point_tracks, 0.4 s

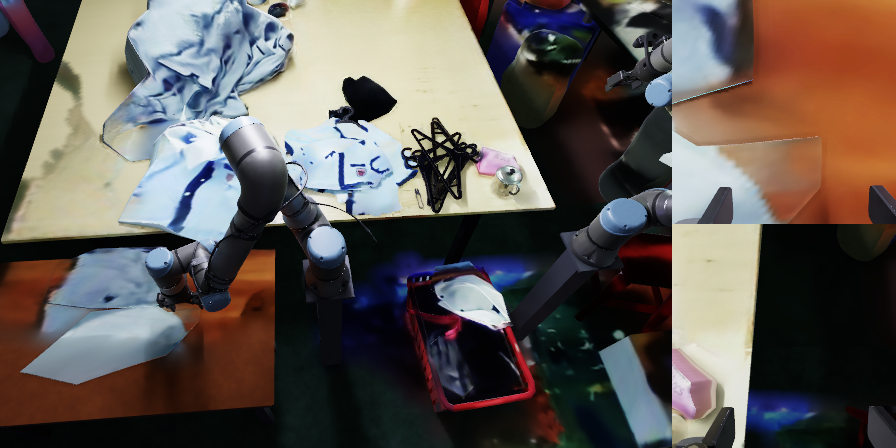R 932 -448 1406, -4 12 99, 99 -12 6, 87. L -492 281 1428, 0 57 83, 100 -8 6, 88. Camera 1400, 0 -56 -83
0: (647.5, 70.1, 1.287)
1: (604.0, 89.2, 1.402)
2: (635.0, 86.0, 1.409)
10: (177.8, 292.5, 1.329)
11: (204.9, 306.7, 1.431)
12: (172.2, 309.5, 1.425)

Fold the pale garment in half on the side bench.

0: (647.5, 70.1, 1.287)
1: (603.9, 89.2, 1.402)
2: (635.1, 86.0, 1.409)
10: (178.6, 294.1, 1.329)
11: (205.1, 308.2, 1.431)
12: (173.5, 311.0, 1.425)
